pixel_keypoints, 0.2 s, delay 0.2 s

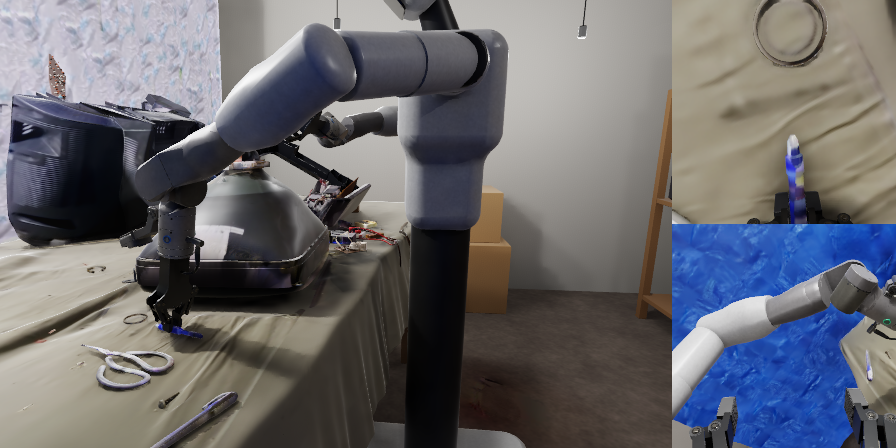R -87 -233 1018, -30 14 -94, -62 72 30, 72. L -290 178 797, -15 94 30, 53 -18 83, 11. Camera 359, 0 -98 -21

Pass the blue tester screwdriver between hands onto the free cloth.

R480352500475320499449372501 L340557499348643507326657492
